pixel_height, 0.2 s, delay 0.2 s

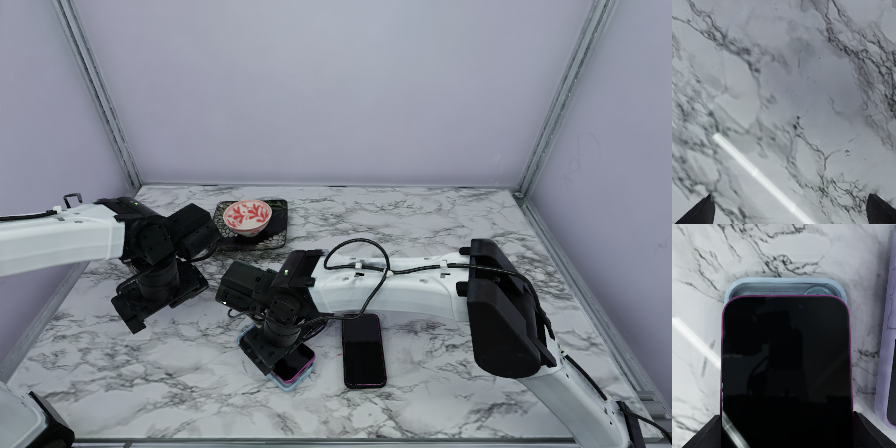R -99 603 370, -21 95 25, 68 -5 73, 71. L -300 555 417, -25 94 23, 69 1 72, 89. Camera 645, 1 65 76, 100 -1 0

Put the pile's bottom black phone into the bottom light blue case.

R277349034499500499489 L166308089500500500501
